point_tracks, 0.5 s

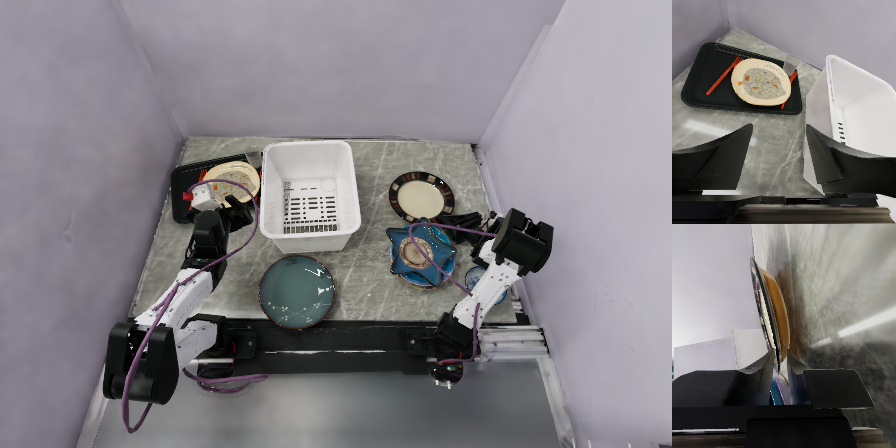R 359 -15 1097, -41 -59 70, 17 70 69, 20. L -304 -43 942, -12 -70 70, 93 -33 -16, 86. Camera 959, 3 -51 -86
0: (468.8, 242.0, 1.014)
1: (444.1, 215.1, 1.083)
2: (443.4, 223.8, 1.111)
10: (225.0, 239.7, 0.858)
11: (246.1, 202.6, 0.933)
12: (213.5, 214.9, 0.950)

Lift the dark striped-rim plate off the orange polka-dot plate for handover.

0: (470.3, 238.1, 1.005)
1: (445.3, 213.3, 1.082)
2: (444.9, 217.7, 1.096)
10: (225.0, 239.8, 0.858)
11: (246.1, 202.6, 0.933)
12: (213.5, 214.9, 0.950)
